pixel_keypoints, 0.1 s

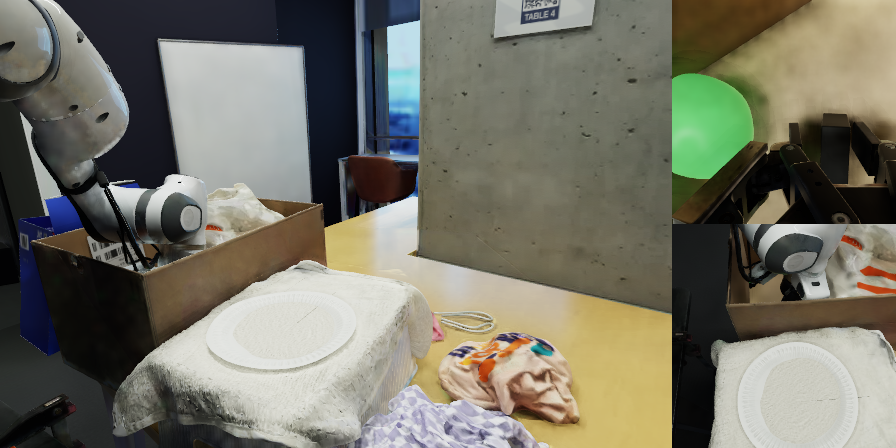R -309 255 791, -5 100 1, -50 -3 87, 43. Camera 481, -4 -96 -27

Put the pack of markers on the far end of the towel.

R348605505349704507344688507
